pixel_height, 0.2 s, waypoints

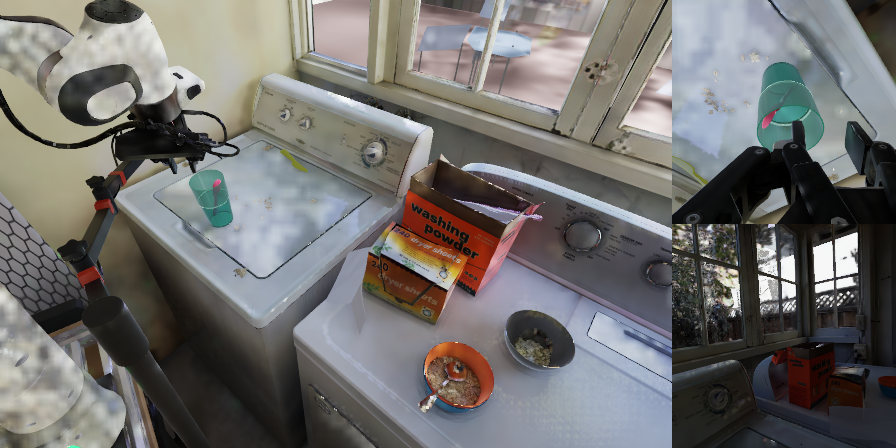R -327 440 675, -8 94 32, -99 -3 -15, 32. Camera 685, 0 67 74, 100 0 0

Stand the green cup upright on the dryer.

R179165236503489495499
